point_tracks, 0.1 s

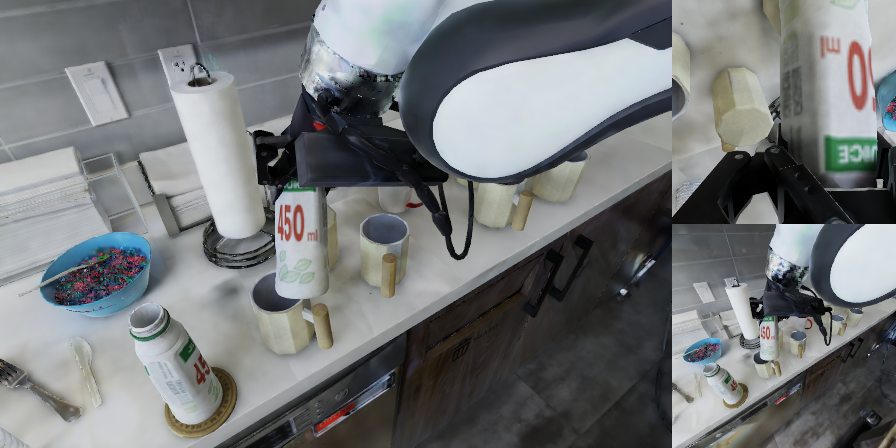R -48 -37 473, -33 51 79, -91 4 -41, 55. Camera 521, -5 -76 -65
0: (328.3, 125.2, 0.378)
1: (325.7, 193.9, 0.488)
2: (268.7, 194.6, 0.457)

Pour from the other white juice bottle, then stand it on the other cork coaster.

0: (314.2, 163.5, 0.364)
1: (299.3, 230.4, 0.463)
2: (271.2, 231.3, 0.448)
